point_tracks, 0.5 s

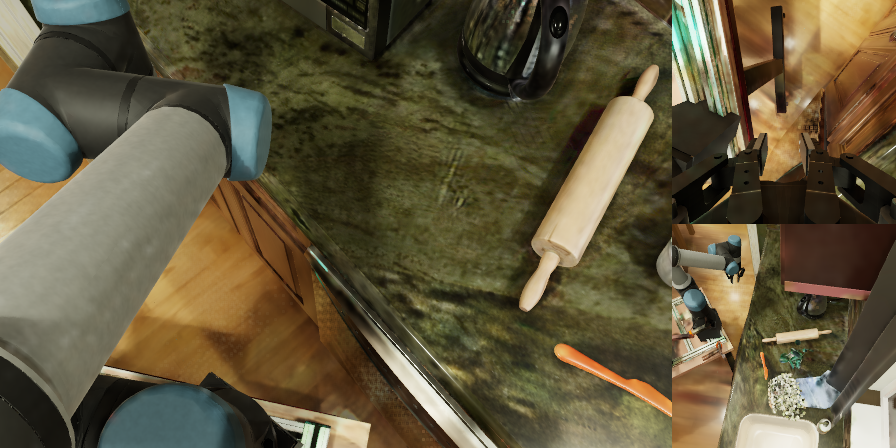R -204 -34 778, 9 58 81, 27 -79 54, 31. Camera 798, 0 -35 -94
0: (141.5, 129.1, 0.681)
1: (165.3, 212.4, 0.764)
2: (182.2, 181.2, 0.791)

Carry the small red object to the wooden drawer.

0: (255.5, 107.9, 0.679)
1: (257.6, 189.8, 0.767)
2: (273.0, 159.2, 0.793)
